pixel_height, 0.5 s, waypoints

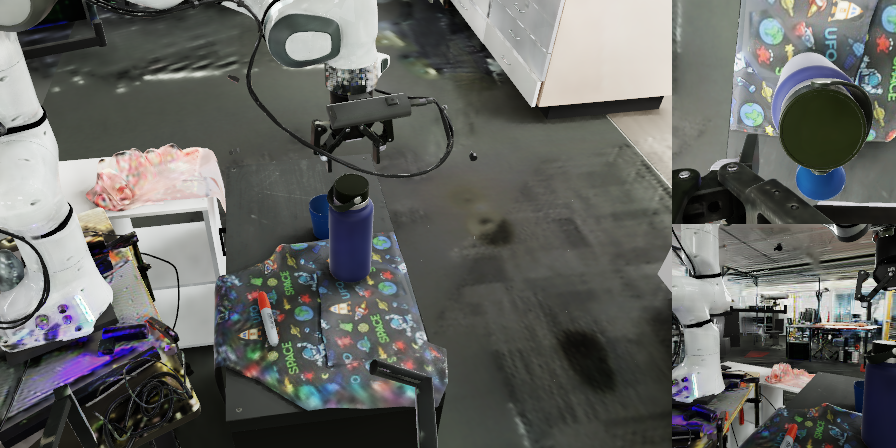R 28 670 928, 3 100 -3, -97 2 -26, 87. Camera 952, 0 66 75, 100 1 0

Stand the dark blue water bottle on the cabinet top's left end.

R351190221503498503501
